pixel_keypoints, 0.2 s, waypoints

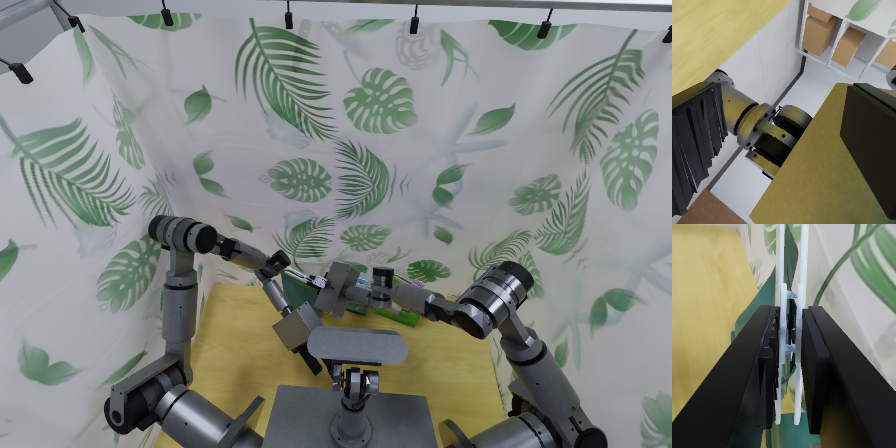R -70 181 1004, -61 -3 79, 40 -88 27, 11. L -34 375 853, 58 80 -13, 56 -52 -64, 58. Camera 1135, 1 -65 -76

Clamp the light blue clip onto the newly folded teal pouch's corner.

R501597504477591505480581502 L462653500494706503481715497
